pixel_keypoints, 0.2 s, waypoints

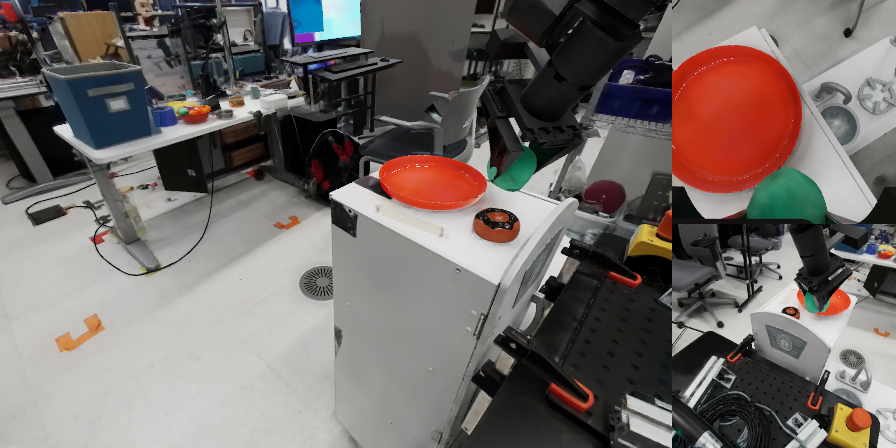R 256 -74 477, -12 41 90, 98 -12 18, 51. Camera 278, -1 -82 -57

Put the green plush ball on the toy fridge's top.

R747331473672421492691417474
